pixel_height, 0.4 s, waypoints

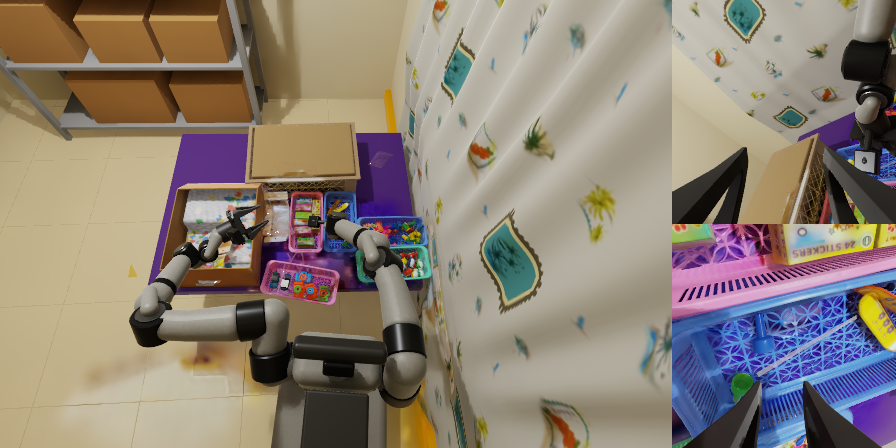R 32 1256 651, 3 96 27, 15 -27 95, 28. L -209 968 552, 88 -8 48, 38 73 -57, 52. Camera 1329, 2 88 48, 100 -2 0

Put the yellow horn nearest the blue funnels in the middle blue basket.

R380228096491529501501 L261215361500500500501
